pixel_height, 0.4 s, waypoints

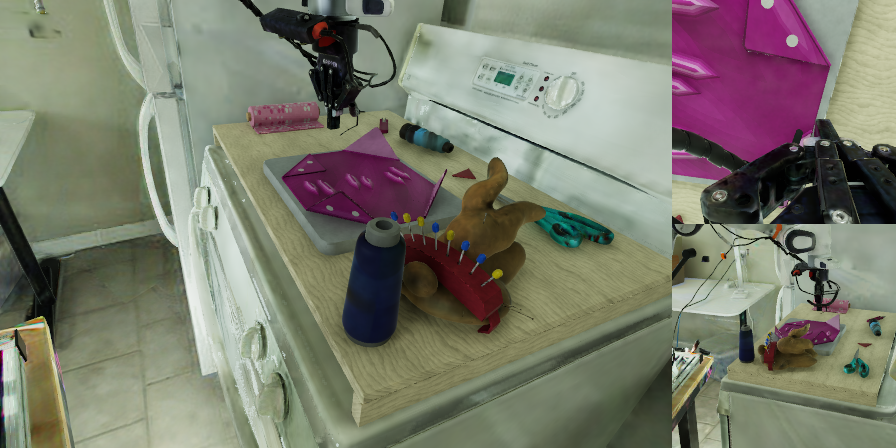R 6 210 681, 3 100 2, -57 -1 82, 0. Camera 348, 2 53 85, 100 -5 0

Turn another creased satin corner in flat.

R376123124504501498501
